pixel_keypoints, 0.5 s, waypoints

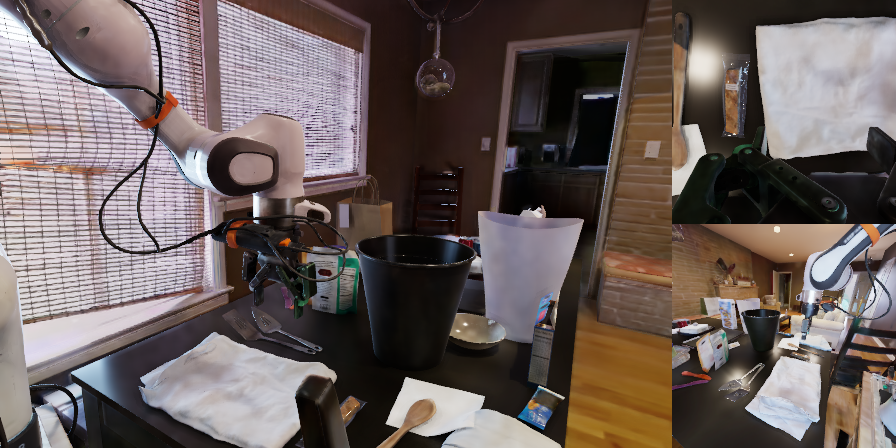R -107 161 731, -4 97 23, -87 -15 48, 89. Camera 521, 2 -98 -21

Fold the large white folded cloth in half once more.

R459547500484651499435632495
